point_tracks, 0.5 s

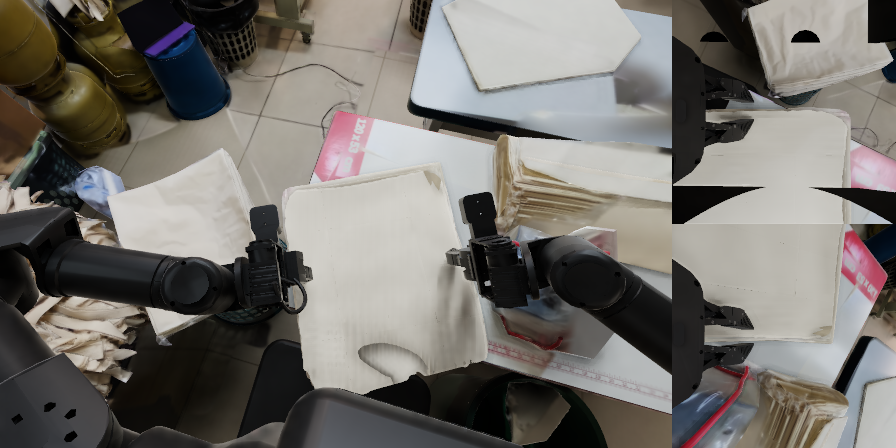R 286 65 734, 10 -1 99, 97 -21 -10, 29. L -97 121 721, -1 26 96, 99 -15 5, 35. Camera 751, 0 -36 -93
0: (481.3, 259.1, 0.615)
1: (452.3, 254.9, 0.737)
2: (474.2, 250.6, 0.732)
10: (284.2, 272.5, 0.605)
11: (304.3, 277.0, 0.722)
12: (279.7, 281.0, 0.719)

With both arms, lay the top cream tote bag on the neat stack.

0: (480.9, 259.1, 0.615)
1: (458.3, 253.8, 0.736)
2: (467.3, 252.0, 0.734)
10: (284.5, 272.6, 0.605)
11: (296.8, 278.3, 0.722)
12: (287.8, 279.8, 0.721)
